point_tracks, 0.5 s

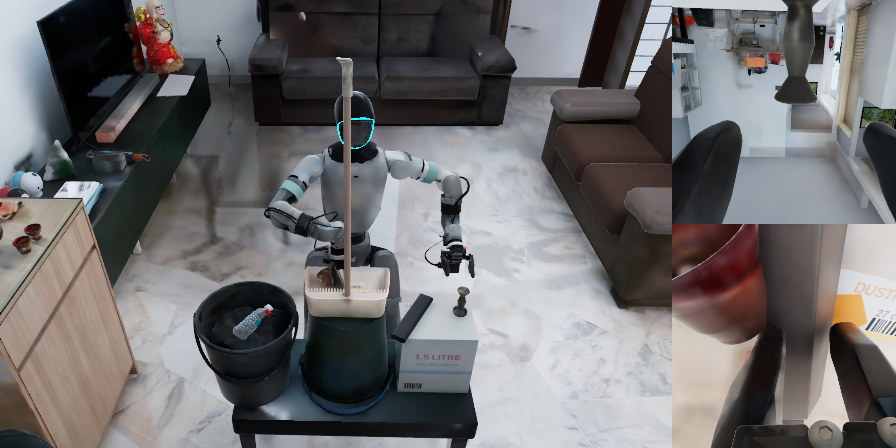R 14 178 1693, 5 90 43, 97 -15 21, 22. L 378 152 1701, -3 72 -69, 100 3 -2, 67. Camera 1900, 0 -82 -58
0: (338.7, 247.7, 1.642)
1: (334.0, 283.8, 1.689)
2: (347.4, 281.4, 1.697)
10: (455.0, 244.5, 1.784)
11: (473.8, 274.2, 1.700)
12: (445.4, 273.3, 1.702)

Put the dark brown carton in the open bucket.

0: (343.1, 236.8, 1.646)
1: (341.9, 272.5, 1.696)
2: (348.2, 271.3, 1.700)
10: (455.0, 244.4, 1.784)
11: (473.8, 274.2, 1.700)
12: (445.3, 273.3, 1.702)
